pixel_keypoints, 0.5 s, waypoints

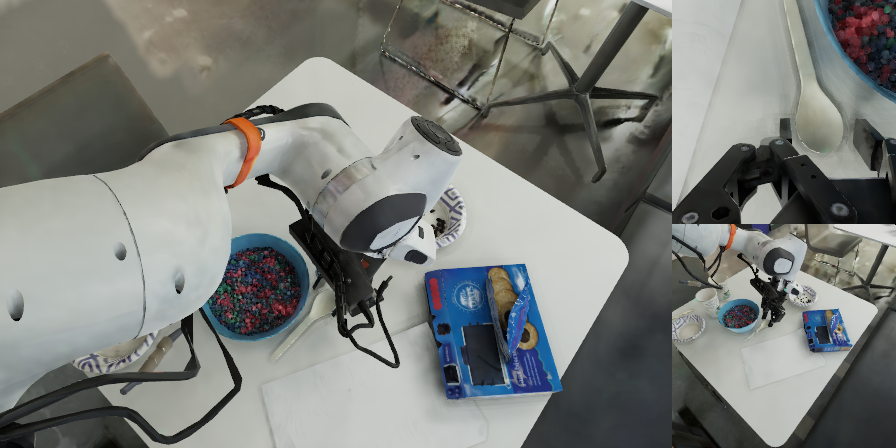R -12 121 706, -36 64 67, -57 -73 38, 52. Camera 702, 0 -46 -89

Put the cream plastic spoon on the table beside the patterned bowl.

R518550498494625511485604488
